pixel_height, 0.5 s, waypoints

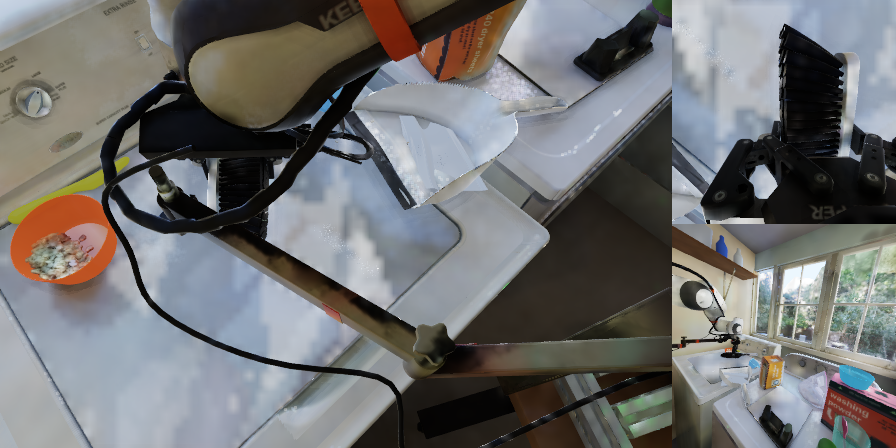R -122 468 316, -4 100 -6, -100 -4 -6, 72. Camera 533, 0 89 46, 100 0 0

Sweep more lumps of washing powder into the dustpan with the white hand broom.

R242180033504507496460
